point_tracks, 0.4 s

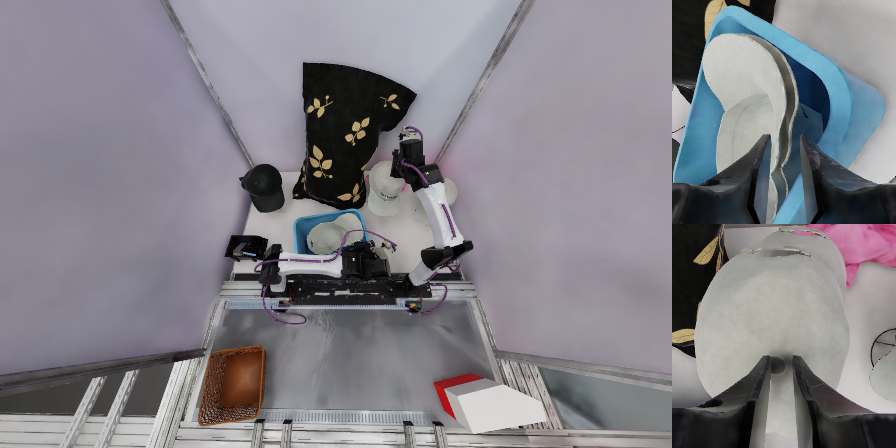R 249 -229 782, 5 -50 86, 100 4 -4, 17. L 99 89 789, 25 -49 83, 53 79 30, 21. Camera 955, -3 -49 -87
0: (403.2, 177.1, 0.678)
1: (391.4, 168.8, 0.783)
2: (400.3, 169.0, 0.781)
10: (354.6, 264.2, 0.689)
11: (361.9, 248.8, 0.795)
12: (357.1, 241.4, 0.783)

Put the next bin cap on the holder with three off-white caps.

0: (405.8, 176.0, 0.678)
1: (397.2, 166.3, 0.779)
2: (402.1, 166.4, 0.777)
10: (354.1, 262.5, 0.698)
11: (361.2, 247.4, 0.804)
12: (356.5, 240.3, 0.792)
